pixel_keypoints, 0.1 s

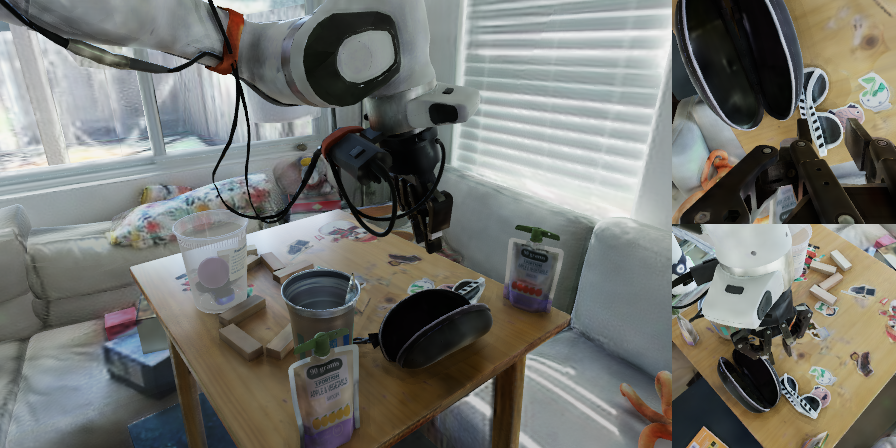R 128 21 629, 25 86 44, -30 -36 88, 32. Camera 398, -3 -92 -38

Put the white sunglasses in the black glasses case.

R624417570639540565614520561
